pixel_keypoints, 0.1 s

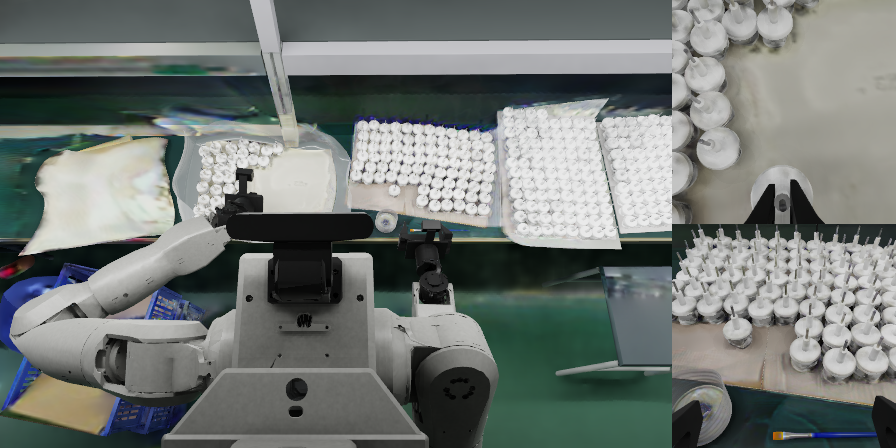R 232 5 1198, 1 -72 70, 100 0 -1, 89. L -236 -73 1249, 9 -34 94, 99 12 -5, 8. Camera 1257, -1 -34 -94

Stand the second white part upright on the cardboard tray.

R591554500 L418477499434458499427457499
